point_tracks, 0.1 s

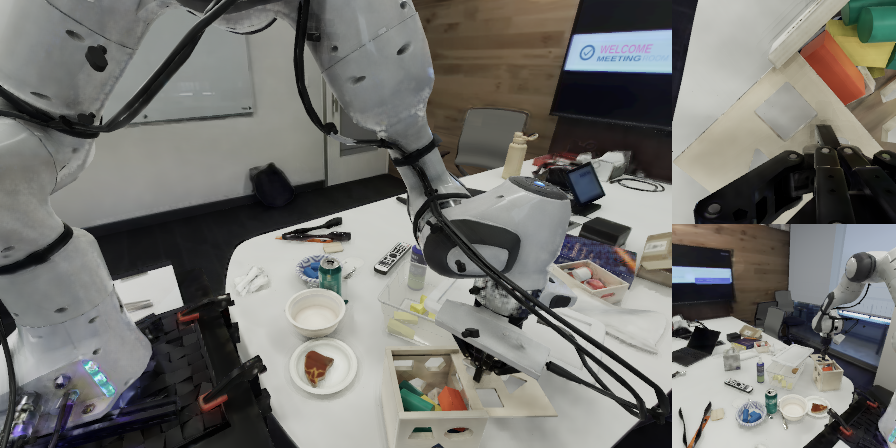R 245 257 558, -1 89 46, -74 -31 60, 0. Camera 636, 0 -89 -46
0: (495.6, 321.4, 0.503)
1: (485.4, 377.6, 0.552)
2: (473.7, 370.7, 0.564)

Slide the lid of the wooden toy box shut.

0: (495.0, 324.9, 0.506)
1: (485.1, 380.4, 0.555)
2: (473.5, 373.5, 0.567)
